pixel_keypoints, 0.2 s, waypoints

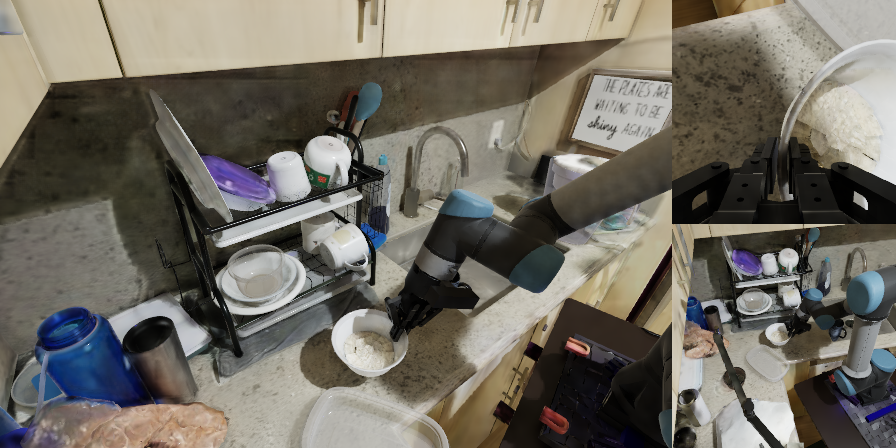R 128 216 652, -32 86 39, -89 -14 -43, 8. Camera 632, -1 -85 -52

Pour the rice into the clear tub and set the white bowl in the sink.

R598585403584660424575662431
